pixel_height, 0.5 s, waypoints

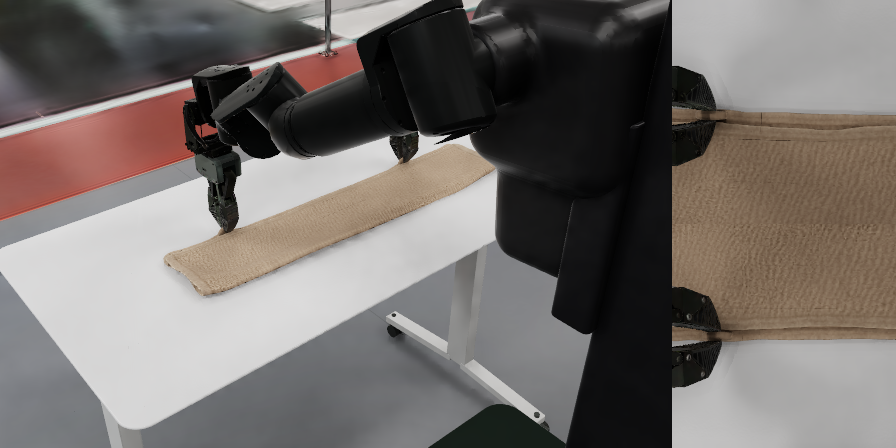R 156 784 1552, 2 100 -1, -63 2 78, 9. L -221 784 1249, 2 100 -2, 63 -2 -78, 9. Camera 807, 0 53 85, 100 0 0

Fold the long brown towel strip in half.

R407148048509499508491 L226217047510499508491
